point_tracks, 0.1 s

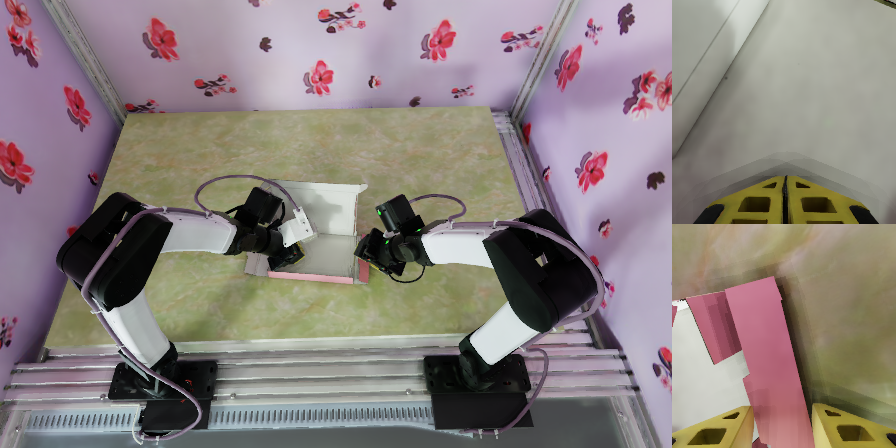R 72 78 936, -44 21 87, 81 52 28, 27. L -84 66 951, 55 25 80, 37 79 -50, 0. Camera 848, -1 -54 -84
0: (396.3, 249.5, 0.831)
1: (358.8, 252.6, 0.929)
2: (374.9, 262.8, 0.942)
10: (265.3, 241.3, 0.855)
11: (301.8, 255.6, 0.946)
12: (299.0, 248.6, 0.956)

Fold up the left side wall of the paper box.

0: (394.0, 243.6, 0.814)
1: (355.5, 247.3, 0.911)
2: (368.9, 256.8, 0.923)
10: (264.1, 244.0, 0.858)
11: (299.4, 259.3, 0.950)
12: (296.7, 252.4, 0.960)
